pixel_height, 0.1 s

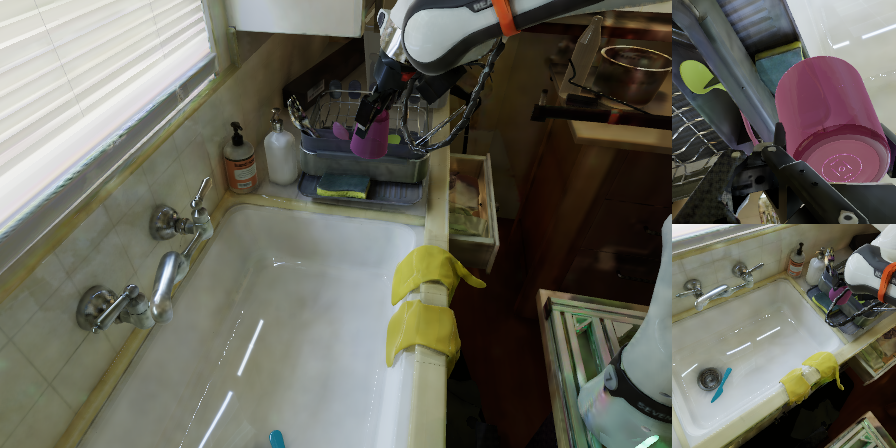R 68 404 762, -27 94 20, -55 2 -83, 65. Camera 828, 0 66 75, 100 0 0

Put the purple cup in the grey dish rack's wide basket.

R375115434500501502460
